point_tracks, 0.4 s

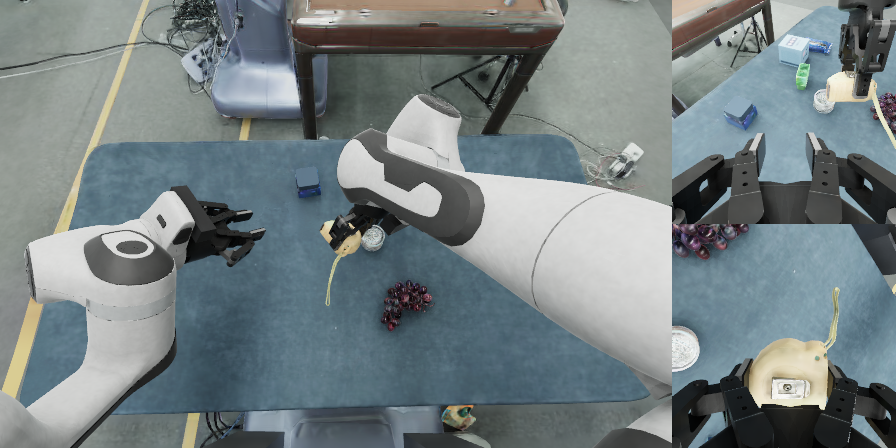R 24 29 745, -38 61 70, -71 29 -64, 61. L -163 2 680, 60 -17 78, 61 73 -30, 37. Camera 871, 0 -41 -91
0: (373.8, 200.2, 0.661)
1: (360.5, 232.3, 0.771)
2: (333.7, 244.6, 0.719)
10: (192.0, 238.0, 0.586)
11: (257.9, 236.3, 0.672)
12: (241.8, 214.1, 0.689)

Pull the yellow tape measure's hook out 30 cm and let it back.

0: (347.5, 240.4, 0.682)
1: (352.6, 255.6, 0.797)
2: (337.9, 266.0, 0.786)
10: (181.9, 241.3, 0.584)
11: (256.3, 249.7, 0.662)
12: (227.6, 208.4, 0.694)
